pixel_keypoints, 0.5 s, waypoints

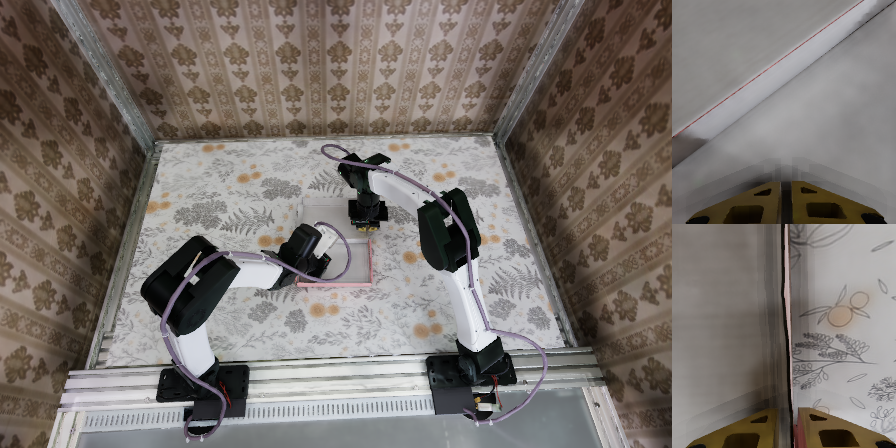R 87 9 1047, 5 53 85, 100 -2 -5, 6. L -39 88 1022, 38 -5 92, 79 54 -30, 0. Camera 935, 1 -52 -86

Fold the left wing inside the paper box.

R532467497529504497536504497 L464566509487564508482558509
